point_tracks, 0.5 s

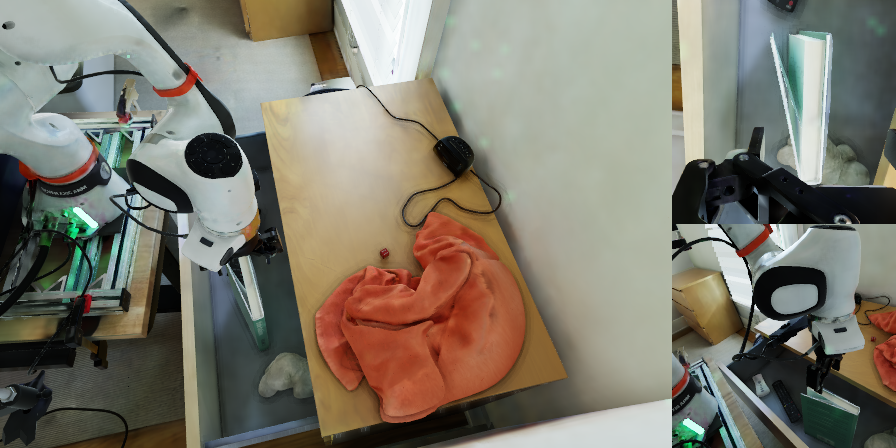R -178 81 836, -7 49 87, 96 -22 20, 88. Camera 843, 1 -48 -88
0: (236.6, 237.4, 0.732)
1: (216.3, 272.6, 0.826)
2: (271.9, 259.4, 0.847)

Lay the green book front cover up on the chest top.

0: (242.1, 244.5, 0.731)
1: (219.9, 280.1, 0.821)
2: (275.1, 265.7, 0.847)
